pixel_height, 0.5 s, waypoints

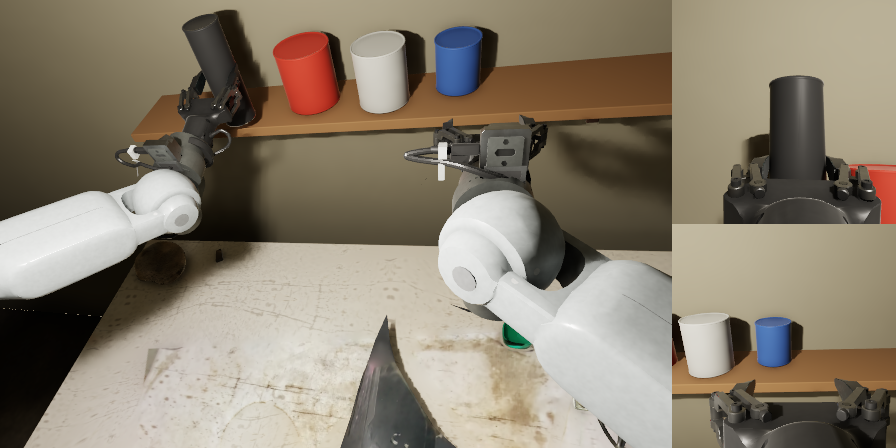R 137 380 515, 18 26 95, 98 0 -19, 89. L -284 338 739, 19 -25 95, 98 0 -20, 63. Camera 894, -15 72 68, 98 20 0

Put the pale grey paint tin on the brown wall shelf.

R486120515500500500500 L230058550500499500458
